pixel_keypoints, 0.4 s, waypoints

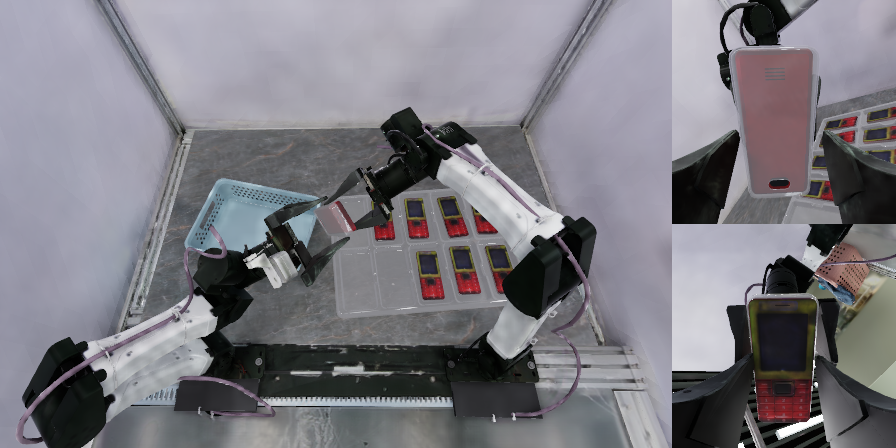R 8 -18 629, -83 51 23, 54 84 10, 55. L -10 -3 615, 87 -45 -21, 48 86 13, 80. Camera 857, -3 -50 -87

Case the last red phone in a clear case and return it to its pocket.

R570422538508456551525493555 L423553478493541482462466486
